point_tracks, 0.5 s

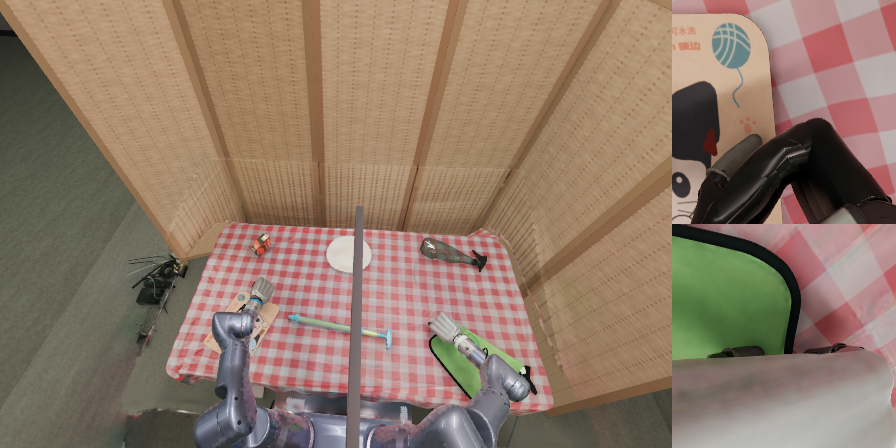R 414 424 1226, 12 51 85, -68 -58 44, 34, tips -6 93 116, -20 122 143, -26 79 95, -37 81 73, -56 79 71. L -313 306 1309, -16 55 82, 44 -70 56, 35, tips 14 91 119, 31 123 139, 29 79 81, 42 79 68, 57 78 57. Camera 1232, 1 -62 -79
0: (446.6, 324.6, 1.123)
1: (446.9, 336.7, 1.214)
2: (435.6, 326.8, 1.238)
3: (-0.006, 0.093, 0.116)
4: (-0.020, 0.122, 0.143)
5: (-0.026, 0.079, 0.095)
6: (-0.037, 0.081, 0.073)
7: (-0.056, 0.079, 0.071)
10: (260.5, 285.7, 1.211)
11: (265.2, 291.6, 1.324)
12: (257.7, 302.4, 1.293)
13: (0.014, 0.091, 0.119)
14: (0.031, 0.123, 0.139)
15: (0.029, 0.079, 0.081)
16: (0.042, 0.079, 0.068)
17: (0.057, 0.078, 0.057)

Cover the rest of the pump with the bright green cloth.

0: (446.2, 325.6, 1.127)
1: (447.1, 338.5, 1.216)
2: (434.5, 327.3, 1.243)
10: (260.1, 286.4, 1.212)
11: (265.1, 292.0, 1.326)
12: (256.9, 303.9, 1.292)
13: (0.014, 0.091, 0.118)
